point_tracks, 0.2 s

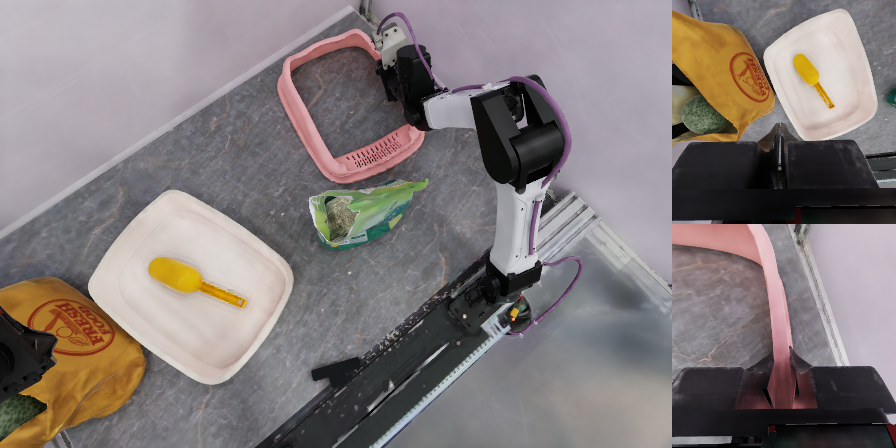R 135 -365 904, -23 -69 69, 89 -43 -13, 13. L -365 142 452, -32 -25 91, 86 -48 16, 0. Camera 801, 0 -27 -96
0: (408.0, 98.9, 0.822)
1: (384.1, 80.4, 0.907)
2: (396.3, 74.0, 0.902)
10: (-11.8, 407.9, 0.342)
11: (50.1, 334.4, 0.454)
12: (34.1, 343.0, 0.450)

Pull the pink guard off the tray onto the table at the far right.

0: (408.3, 99.6, 0.828)
1: (386.8, 80.0, 0.912)
2: (394.1, 76.2, 0.910)
10: (-11.6, 408.0, 0.342)
11: (50.2, 334.5, 0.454)
12: (34.3, 343.1, 0.450)
